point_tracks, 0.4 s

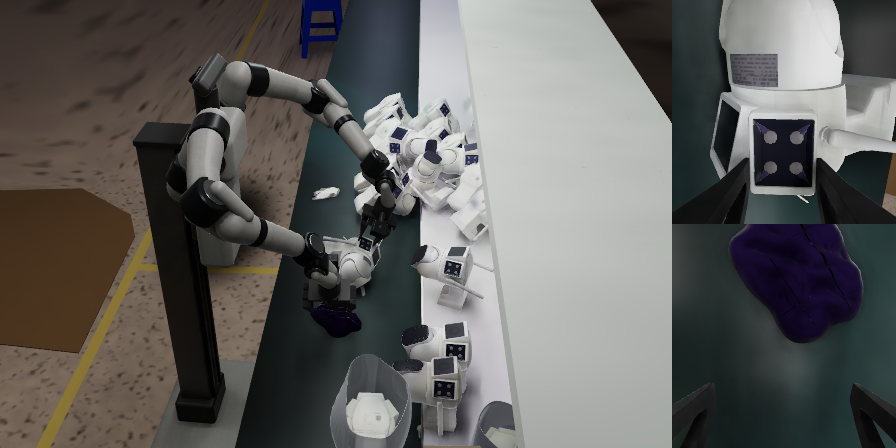R -16 218 1757, 0 66 75, 100 1 -1, 84. L 90 45 1989, -39 80 47, -92 -38 -11, 41. Camera 1278, 0 -83 -56
0: (329.3, 282.0, 1.667)
1: (309.3, 309.8, 1.758)
2: (350.5, 310.2, 1.756)
10: (384.7, 206.0, 1.933)
11: (357.6, 235.7, 1.986)
12: (376.9, 243.7, 1.993)

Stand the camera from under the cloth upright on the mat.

0: (329.3, 281.8, 1.667)
1: (309.2, 309.7, 1.758)
2: (350.6, 310.1, 1.757)
10: (383.4, 199.4, 1.920)
11: (363.5, 232.8, 1.975)
12: (369.9, 235.4, 1.976)
